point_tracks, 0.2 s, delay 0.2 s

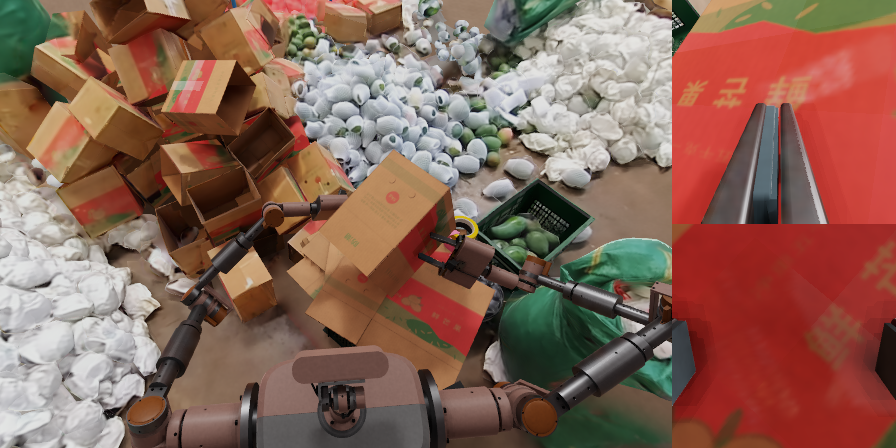R 261 64 1097, -92 -38 5, 29 -78 -56, 70. L 91 -54 1203, 96 -5 26, 24 -25 -94, 0. Camera 1940, -1 -57 -83
0: (468.3, 263.3, 1.091)
1: (421.7, 258.4, 1.122)
2: (435.4, 234.6, 1.071)
10: (327.9, 208.1, 1.171)
11: (366.5, 205.6, 1.193)
12: (364.5, 207.5, 1.212)

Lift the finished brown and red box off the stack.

0: (461.6, 263.1, 1.106)
1: (415.9, 256.9, 1.133)
2: (430.6, 232.1, 1.092)
10: (325.8, 207.4, 1.181)
11: (364.3, 204.6, 1.201)
12: (362.5, 207.2, 1.219)
